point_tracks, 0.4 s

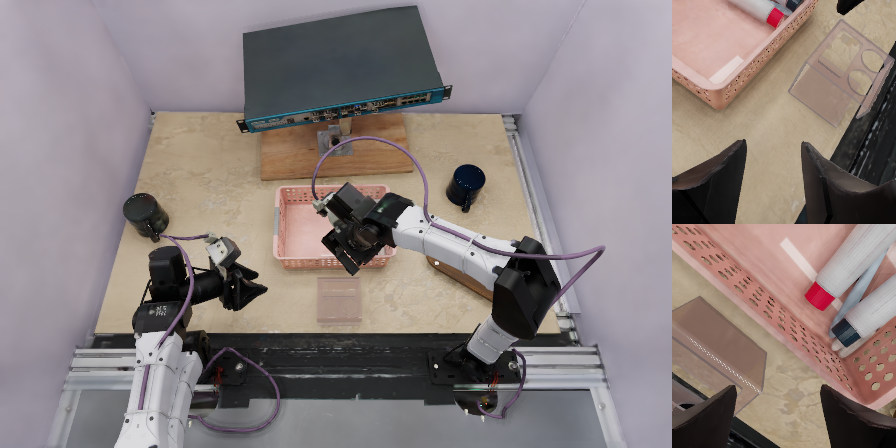R 49 78 927, -24 25 94, 70 -62 34, 60. L -171 123 885, 81 -24 53, 56 57 -60, 42. Camera 970, 1 -48 -88
0: (374.9, 248.2, 0.814)
1: (345.4, 270.2, 0.913)
2: (369.7, 247.0, 0.941)
10: (202.5, 299.7, 0.822)
11: (263.5, 290.3, 0.867)
12: (250.8, 271.6, 0.904)

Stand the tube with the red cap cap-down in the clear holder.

0: (372.6, 224.2, 0.828)
1: (345.5, 236.4, 0.939)
2: (375.8, 225.4, 0.953)
